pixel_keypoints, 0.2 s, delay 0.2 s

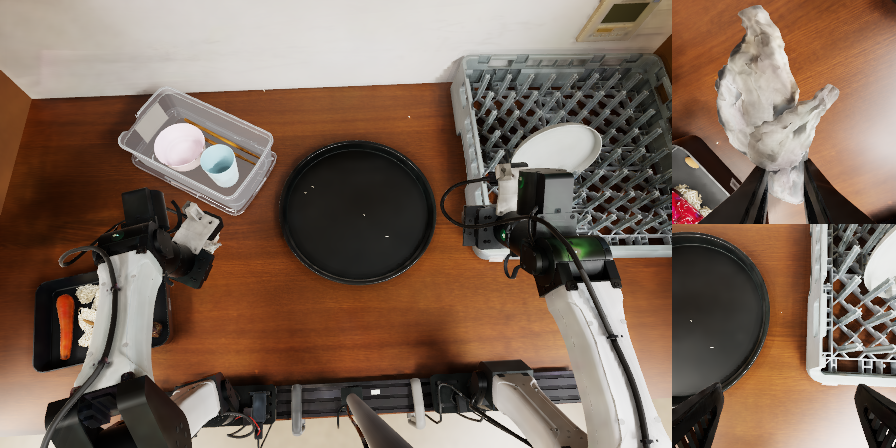R 270 -13 724, -2 -22 97, 100 -5 1, 85. L -261 80 797, 9 19 98, 92 36 -15, 22. Camera 897, 0 -36 -93

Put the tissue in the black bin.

R684514500624491500681486500 L278619494319618499309618492
